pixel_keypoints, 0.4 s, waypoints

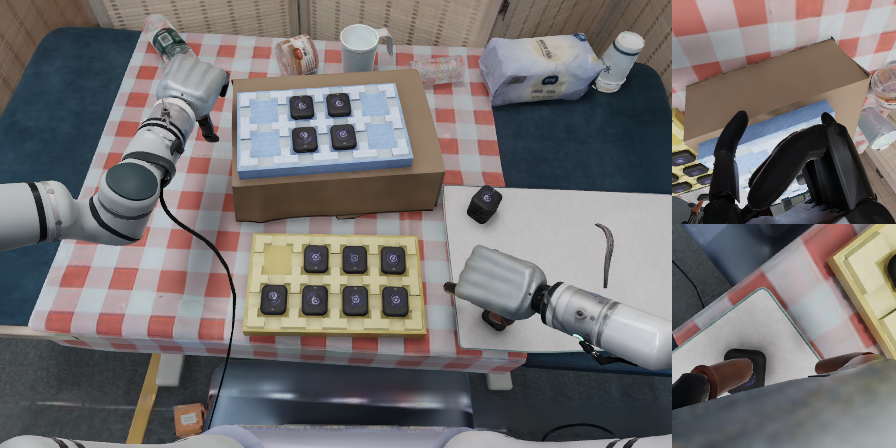R 218 120 710, -3 50 87, -79 -54 28, 47, tips -5 88 130, -13 126 157, -17 76 90, -33 82 79, -47 83 64. L -199 -182 772, 39 27 88, 10 -96 25, 74, tips 30 82 134, 44 144 144, 33 86 79, 49 84 69, 60 88 52. Camera 723, 2 -50 -87

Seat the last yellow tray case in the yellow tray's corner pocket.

R696579525687648519647602525t500500500i500500500m500500500 L331279500386302499377374501t500500500i500501500
